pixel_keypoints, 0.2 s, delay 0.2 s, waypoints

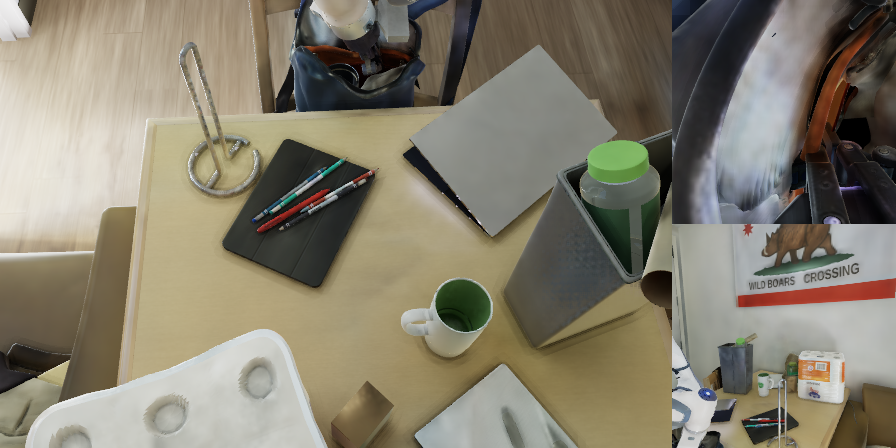R 93 -337 1298, 35 27 89, 1 95 -30, 6. Camera 974, 0 -46 -89

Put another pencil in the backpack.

R525224505543265503544277504
